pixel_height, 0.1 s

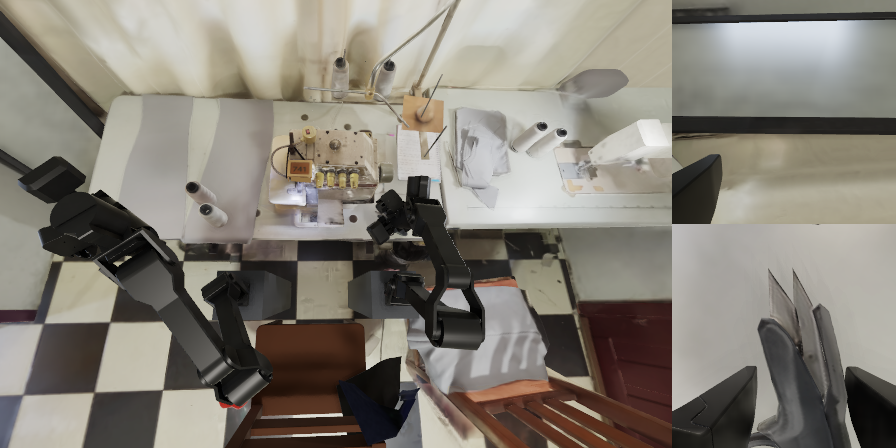R 202 796 231, -19 95 26, 80 -1 60, 35. L -455 461 188, -83 11 54, 1 -98 21, 71. Camera 812, 5 96 26, 100 -5 0

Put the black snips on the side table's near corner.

R401219047499499499499 L065185351500500500499
